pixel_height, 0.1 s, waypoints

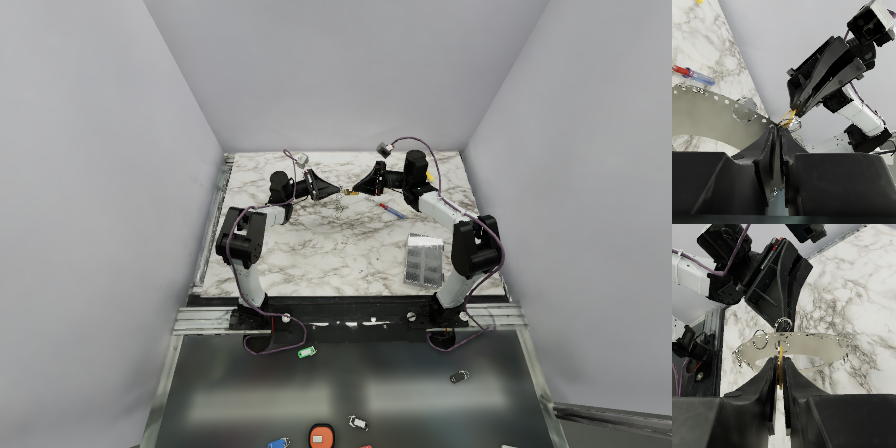R 73 708 552, -98 8 18, 19 43 88, 3. L 1 733 563, 94 -6 34, 5 -96 -29, 3. Camera 952, 0 87 50, 100 0 0

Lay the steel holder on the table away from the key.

R357186246499500501497 L335188219500501500497
